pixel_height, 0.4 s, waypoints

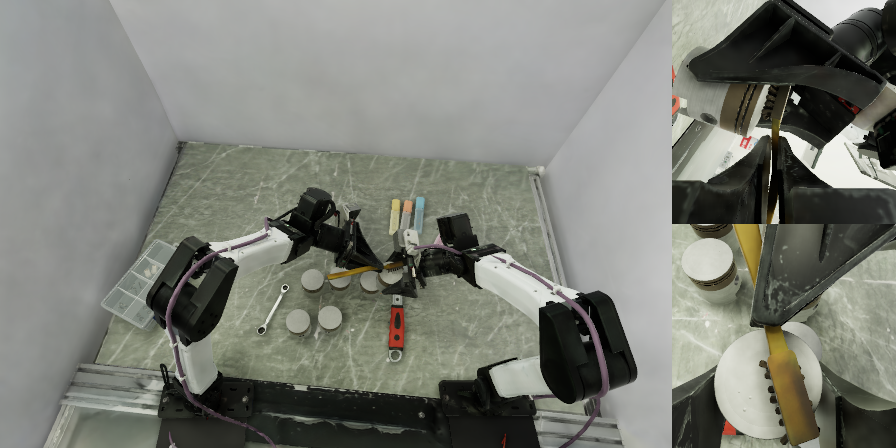R 116 795 353, -93 37 -1, -1 0 100, 55. L 91 742 362, 94 31 -15, 33 -91 23, 6. Camera 901, 0 85 53, 100 0 0

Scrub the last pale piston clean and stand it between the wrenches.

R386277107501500501459 L379264152498495508494
